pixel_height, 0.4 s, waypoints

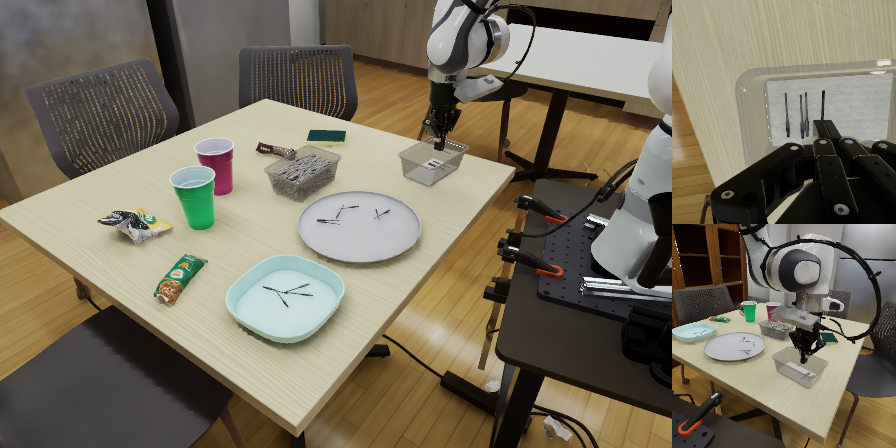R 260 510 1069, 2 100 -1, -73 1 -69, 3. Camera 583, 0 58 82, 100 1 0

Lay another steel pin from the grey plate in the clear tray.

R434155041501495502497
